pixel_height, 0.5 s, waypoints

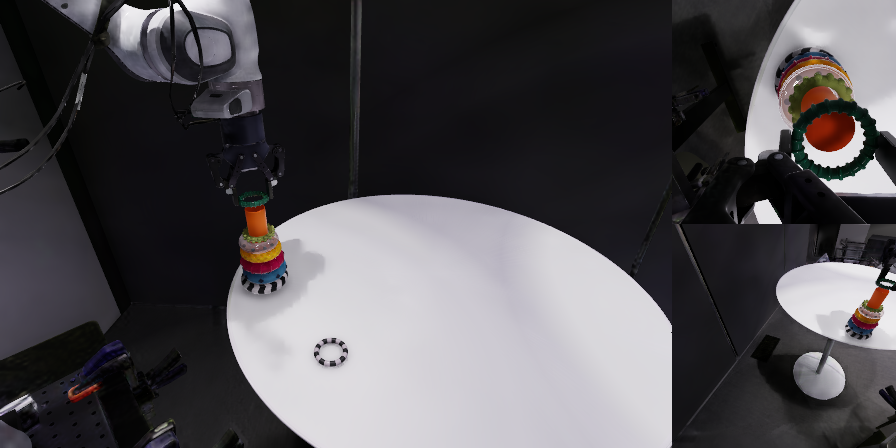R -170 280 625, 0 100 1, 90 0 43, 64. Camera 494, -1 48 88, 100 2 0

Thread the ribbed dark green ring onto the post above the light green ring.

R254197214500500500459
